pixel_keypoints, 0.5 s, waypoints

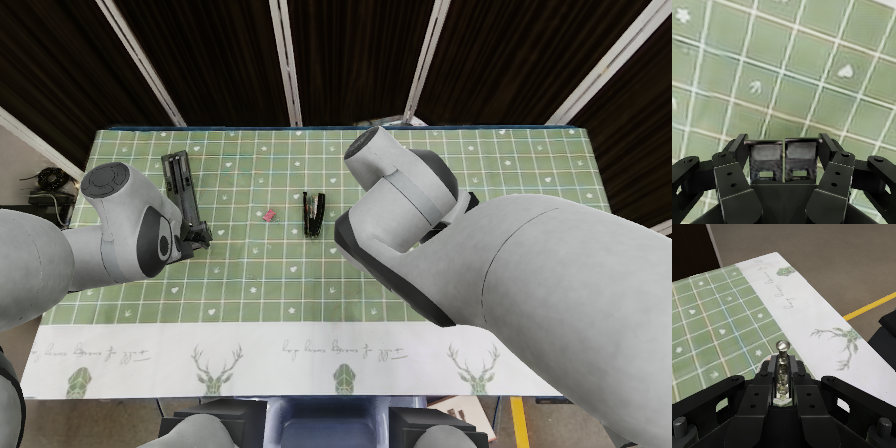R 246 74 691, 64 59 49, -50 80 -32, 9. L -336 55 830, 0 37 93, -95 28 -11, 60. Camera 860, 0 -37 -93

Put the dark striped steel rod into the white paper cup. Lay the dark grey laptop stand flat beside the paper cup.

R610530564638573562635585566 L332508499347539502364531497
